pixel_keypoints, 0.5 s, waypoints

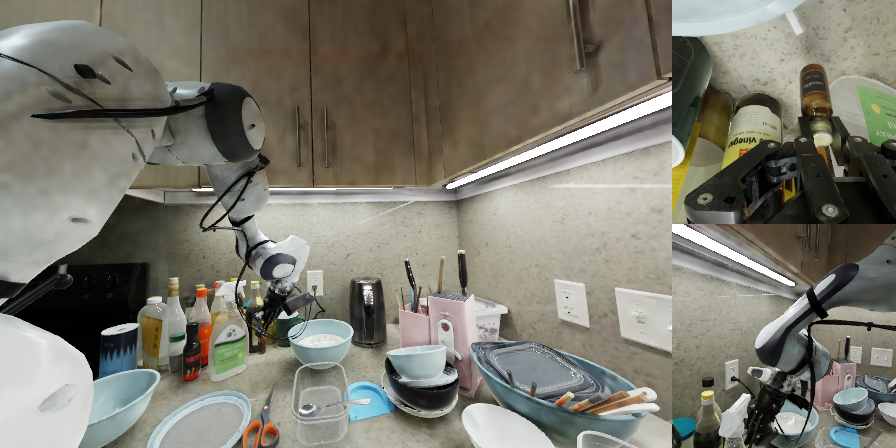R -252 363 715, -40 91 12, -39 -5 -92, 20. Camera 403, -3 -100 8

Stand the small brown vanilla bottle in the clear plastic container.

R459598270456649299449651333
